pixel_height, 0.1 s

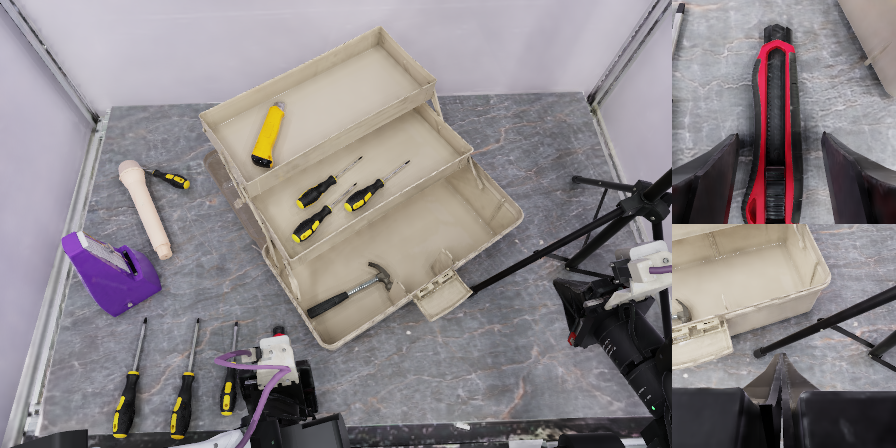R 294 596 211, -25 31 92, 96 0 27, 0. L -100 813 127, -11 57 82, 99 -2 15, 56. Camera 842, -1 89 45, 100 1 0

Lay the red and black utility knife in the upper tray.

R563283246 L280377020498500501501
